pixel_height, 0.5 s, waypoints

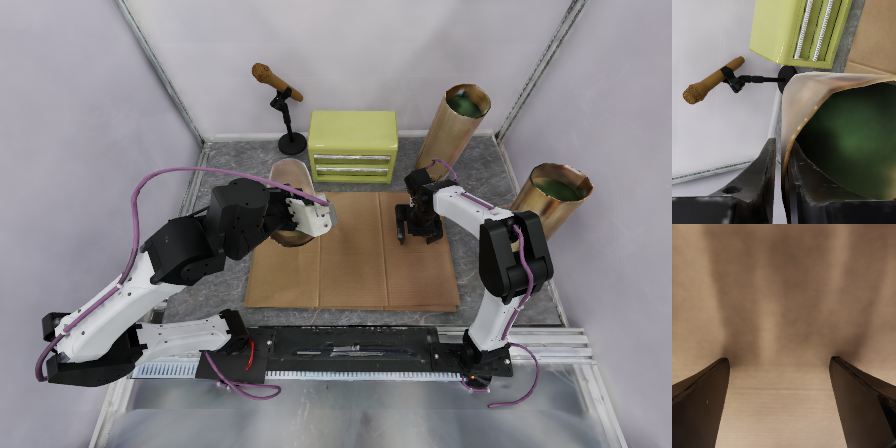R 215 828 409, 0 99 17, 100 0 0, 75. L -110 481 351, 47 40 79, 19 82 -53, 7. Camera 853, -3 87 49, 100 3 0

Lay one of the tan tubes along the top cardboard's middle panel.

R415239026500500500501 L326188376521527502493
